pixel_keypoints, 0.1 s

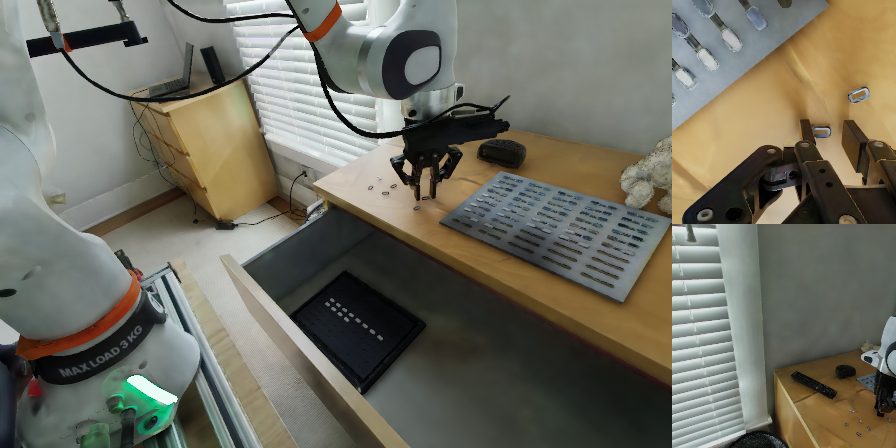R 183 -65 679, 15 78 61, -99 16 4, 27. Camera 407, -16 -78 -60

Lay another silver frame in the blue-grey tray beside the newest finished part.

R590368500599447500580452499
